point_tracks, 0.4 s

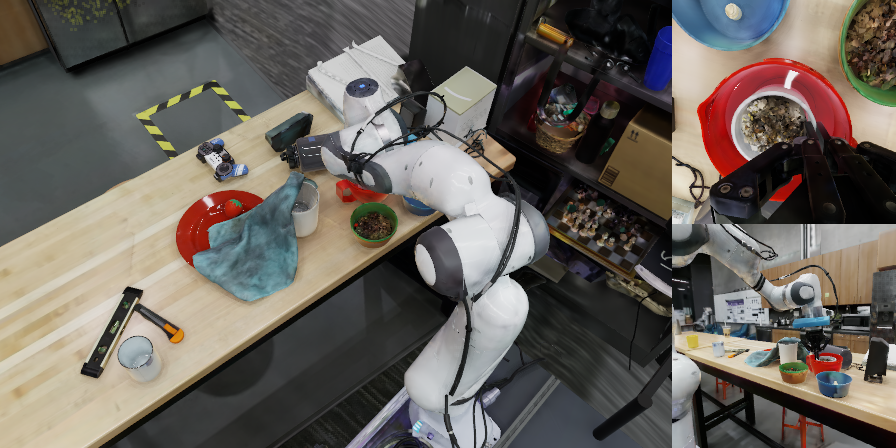R 75 -112 1499, 6 51 86, -59 71 -38, 6. Camera 1246, 0 -57 -82
0: (364.3, 151.8, 1.396)
1: (368.0, 177.1, 1.504)
2: (362.2, 184.1, 1.494)

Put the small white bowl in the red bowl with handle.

0: (364.4, 152.6, 1.410)
1: (367.2, 178.6, 1.516)
2: (362.6, 183.9, 1.509)
